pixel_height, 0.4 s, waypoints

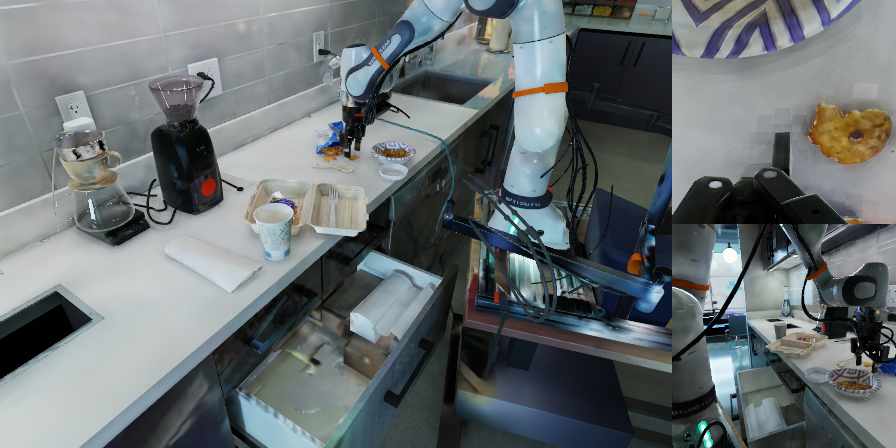R 57 607 1355, 0 100 0, -52 0 -85, 62. Camera 630, 0 56 83, 100 0 0

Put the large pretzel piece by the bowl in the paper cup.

R353155011500502500499
